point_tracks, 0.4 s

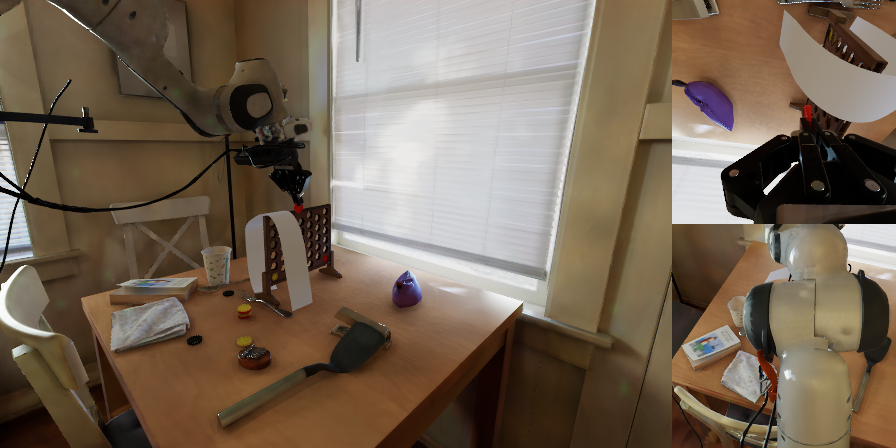R -101 -62 883, 23 84 50, -82 -11 56, 6. Camera 429, 0 -97 -23
0: (284.3, 158.4, 0.823)
1: (301.8, 200.9, 0.876)
2: (294.5, 200.2, 0.890)

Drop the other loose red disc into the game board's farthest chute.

0: (291.1, 157.2, 0.874)
1: (311.2, 193.2, 0.940)
2: (306.0, 192.8, 0.951)
